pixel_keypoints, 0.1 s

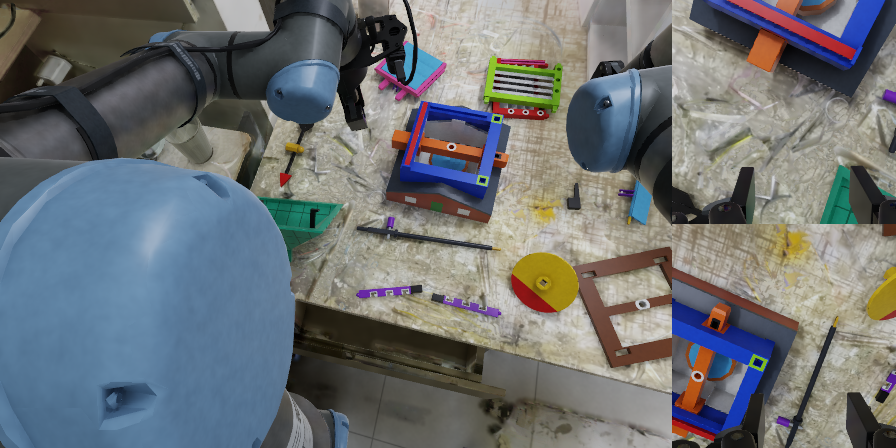R 349 -114 617, -5 30 95, 10 95 -30, 44. L 39 -197 770, 23 29 93, 15 93 -32, 51. Camera 885, -13 -40 -91

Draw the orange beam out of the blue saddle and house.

R793309529730355522740410524 L512273514528362511523308513
